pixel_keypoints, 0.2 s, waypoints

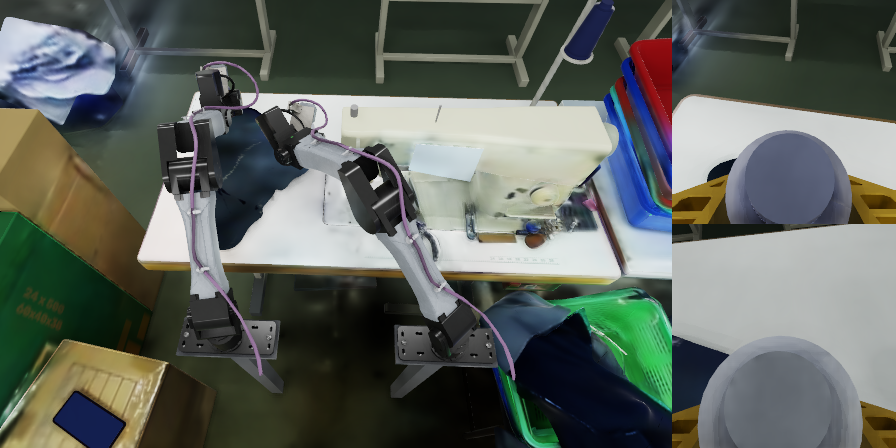R -77 -231 1028, 18 -39 90, 98 18 -12, 50. L -319 -365 1108, -11 -51 85, 99 -12 6, 42. Camera 838, 0 -50 -86

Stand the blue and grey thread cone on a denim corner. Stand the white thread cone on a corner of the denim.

R459385499453368502490376498 L384328499407312502374316500
